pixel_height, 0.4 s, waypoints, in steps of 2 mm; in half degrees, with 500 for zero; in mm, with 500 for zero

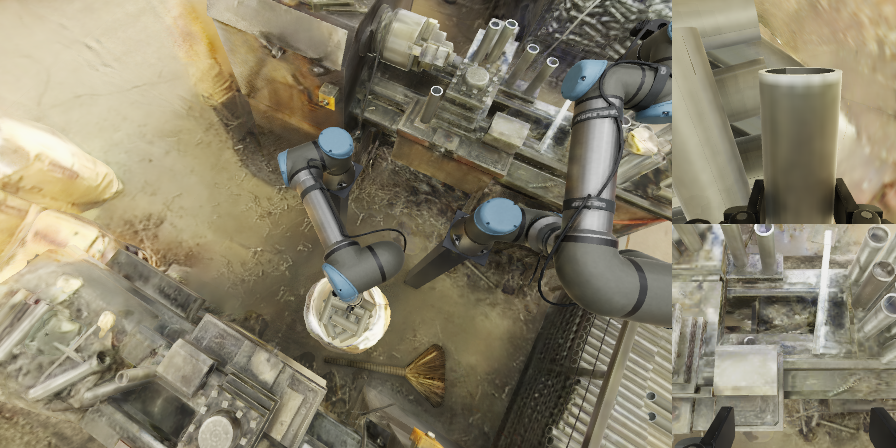R 720 674 645, 23 89 41, 88 -1 -48, 88. L 105 1509 171, 18 98 5, 52 -14 85, 45. Camera 2007, 0 94 34, 100 0 0

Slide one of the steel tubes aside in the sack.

L359300246500500500460
